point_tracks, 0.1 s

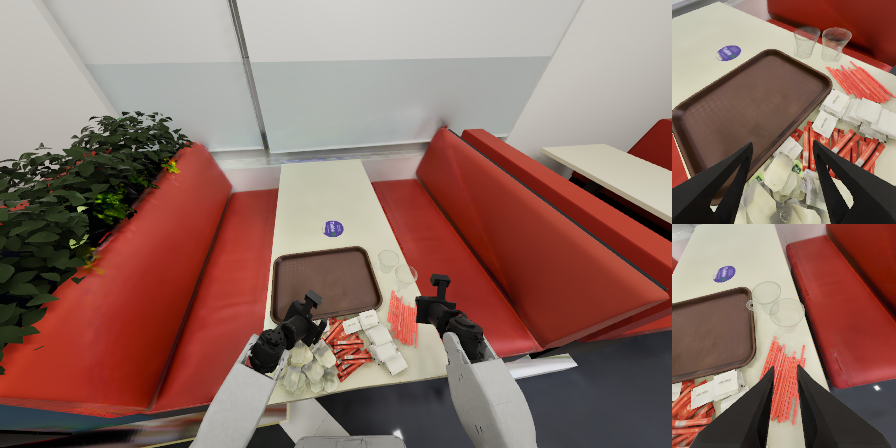R 268 237 666, -3 -4 100, 99 12 4, 26. L -60 275 660, 43 -1 90, 80 47 -37, 71. Base. Camera 788, 0 -72 -70
0: (442.2, 318.7, 0.547)
1: (414.7, 299.3, 0.666)
2: (429.2, 300.9, 0.667)
10: (292.9, 331.0, 0.552)
11: (328.1, 322.4, 0.643)
12: (305.6, 304.1, 0.677)
base: (0.000, 0.000, 0.000)

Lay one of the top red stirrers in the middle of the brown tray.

0: (439.0, 314.8, 0.553)
1: (413.5, 298.6, 0.673)
2: (424.4, 300.0, 0.674)
10: (300.7, 327.5, 0.561)
11: (334.4, 324.9, 0.647)
12: (315.3, 304.9, 0.685)
